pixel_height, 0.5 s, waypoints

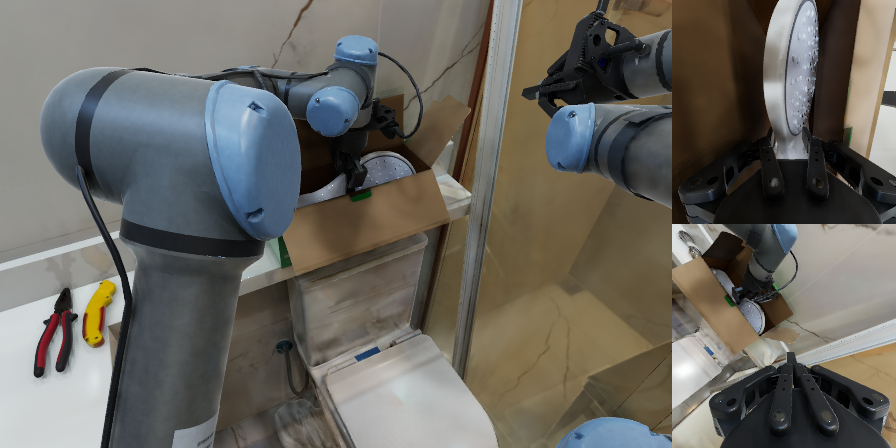R 325 316 677, -40 54 74, 29 -69 66, 0. L 20 578 779, -5 99 10, 40 11 -91, 46. Camera 708, 0 67 74, 100 0 0

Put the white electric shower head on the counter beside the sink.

R532094392500500500501 L345184130500500500454
